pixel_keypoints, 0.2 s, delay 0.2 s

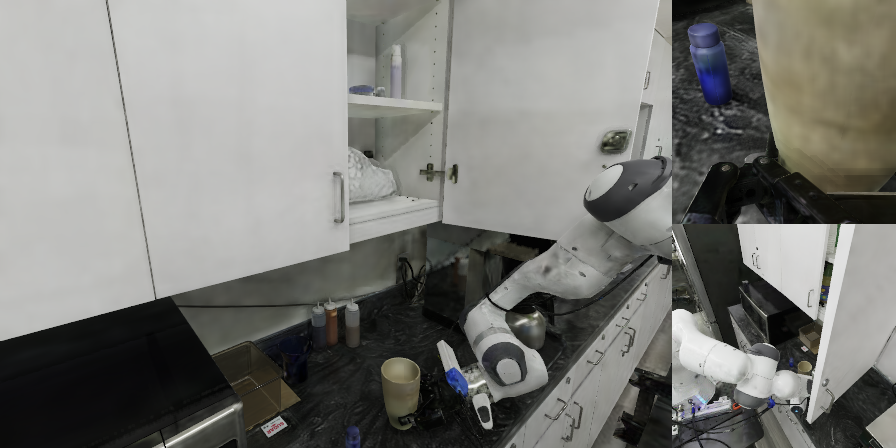R 158 458 808, -90 39 20, 11 -25 96, 77. Camera 685, -2 -97 -23

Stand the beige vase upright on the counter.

R607765504561798530560771481
